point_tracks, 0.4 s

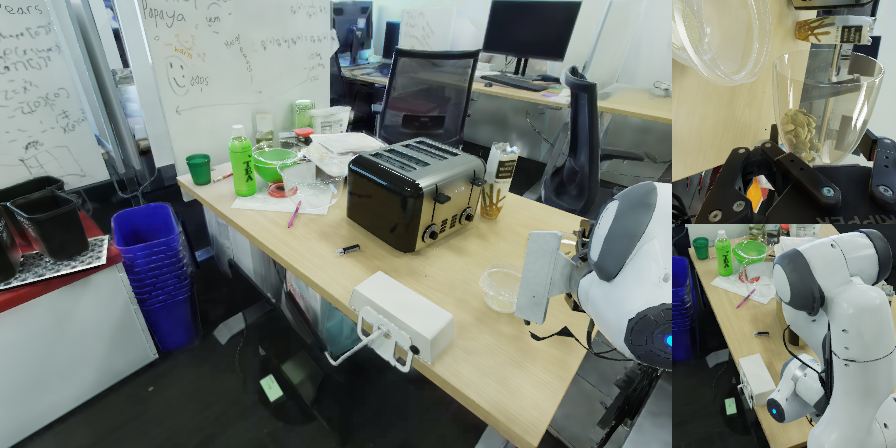R 425 57 629, 37 -13 92, 9 -98 -18, 77. Camera 512, 1 -84 -54
0: (595.4, 273.5, 0.519)
1: (569.1, 281.7, 0.638)
2: (580.3, 229.2, 0.621)

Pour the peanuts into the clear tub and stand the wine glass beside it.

0: (584.5, 267.1, 0.528)
1: (567.5, 266.0, 0.640)
2: (564.3, 235.3, 0.636)
